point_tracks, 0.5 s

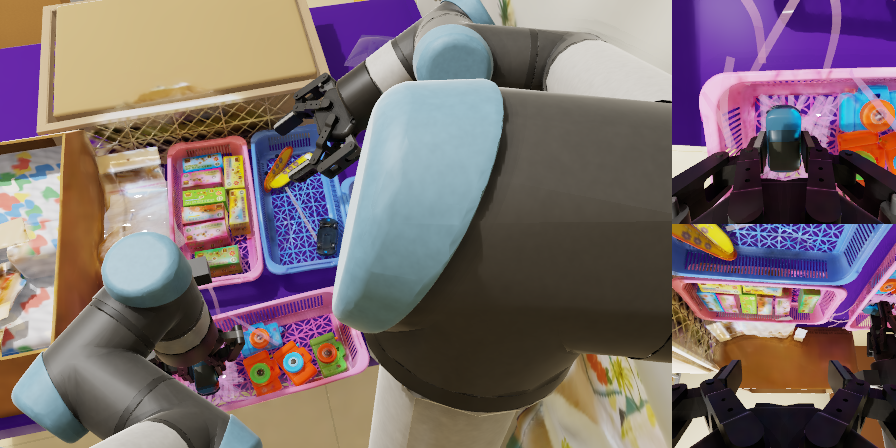R -63 -99 802, -79 49 37, 27 81 -52, 77. L -180 196 801, 0 54 84, 96 -23 15, 30. Camera 806, 0 -54 -84
0: (360.5, 100.5, 0.758)
1: (281.6, 125.1, 0.827)
2: (297.9, 178.9, 0.777)
10: (183.8, 334.6, 0.700)
11: (221.4, 363.4, 0.805)
12: (185.0, 373.3, 0.797)

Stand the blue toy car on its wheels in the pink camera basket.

0: (360.4, 100.5, 0.757)
1: (281.6, 124.9, 0.827)
2: (297.9, 178.9, 0.777)
10: (184.1, 334.7, 0.700)
11: (227.1, 362.1, 0.806)
12: (179.7, 374.9, 0.796)
